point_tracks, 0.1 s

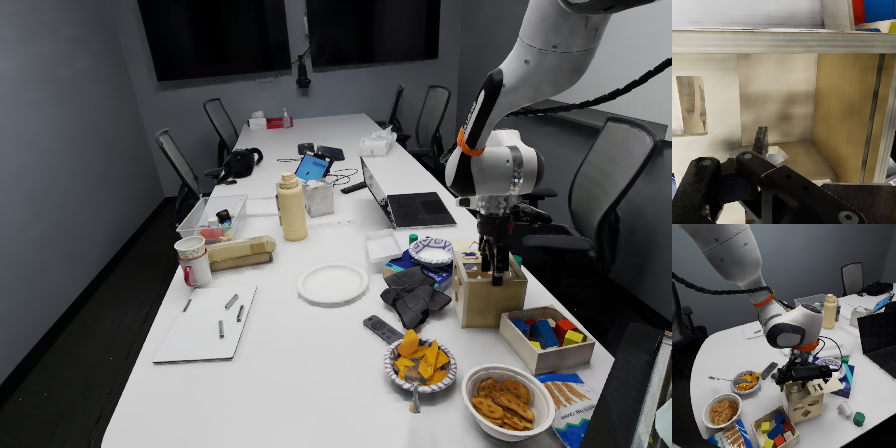R 373 131 905, 5 97 24, -11 25 -96, 88. Camera 656, -8 -90 -43
0: (493.9, 230.5, 0.876)
1: (485.0, 270.5, 0.957)
2: (498.1, 287.9, 0.853)

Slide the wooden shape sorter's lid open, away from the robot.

0: (497.8, 203.7, 0.844)
1: (489.0, 247.7, 0.924)
2: (503.0, 262.5, 0.820)
